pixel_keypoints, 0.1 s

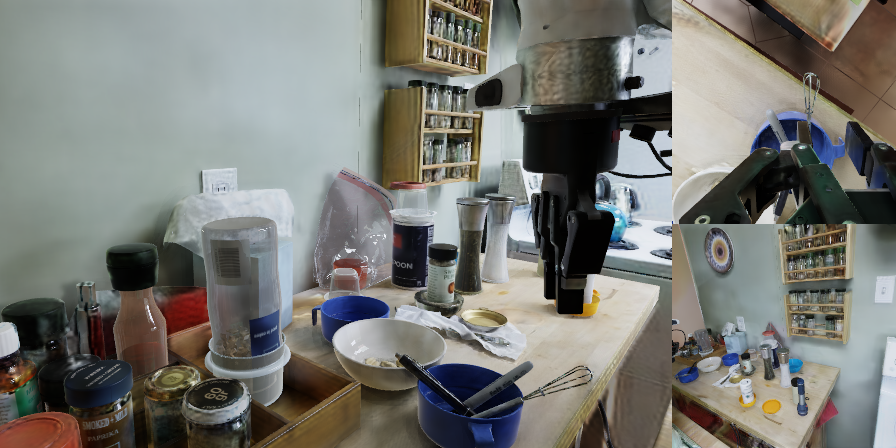R 211 65 416, 6 98 19, -16 20 -97, 32. Camera 306, 1 -98 -19

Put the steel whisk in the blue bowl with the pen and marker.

R726411496714591496732620495
